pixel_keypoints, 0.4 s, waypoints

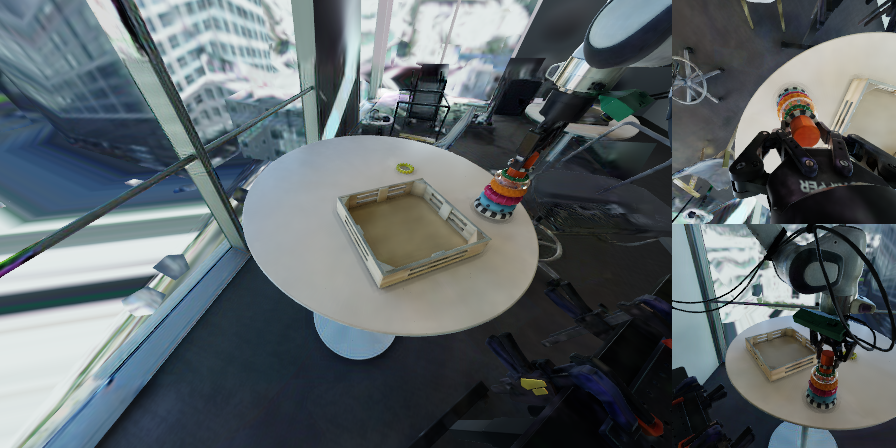R 491 -160 551, -2 69 72, -85 37 -38, 59. Camera 446, 1 -69 -72

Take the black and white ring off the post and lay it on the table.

R746288397708374400700378425
